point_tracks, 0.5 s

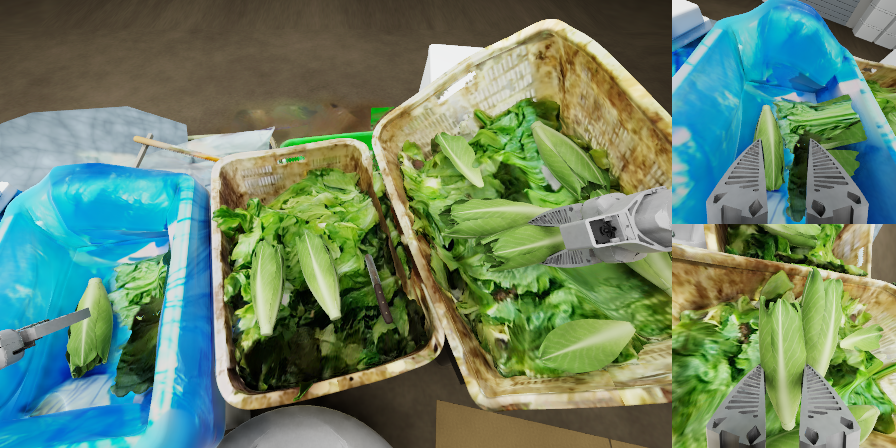R 400 33 592, -9 19 98, -19 -97 17, 67. L -557 196 622, 6 -5 100, 96 -28 -7, 80. Camera 1046, 1 -55 -84
0: (599.8, 230.8, 0.474)
1: (549.0, 263.3, 0.584)
2: (535.3, 219.7, 0.599)
10: (-5.7, 346.0, 0.502)
11: (85.5, 313.6, 0.619)
12: (41.6, 326.1, 0.625)

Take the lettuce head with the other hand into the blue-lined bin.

0: (600.8, 229.7, 0.473)
1: (549.0, 260.2, 0.584)
2: (536.9, 220.9, 0.597)
10: (-46.7, 336.5, 0.443)
11: (64.1, 304.2, 0.558)
12: (15.4, 312.1, 0.567)
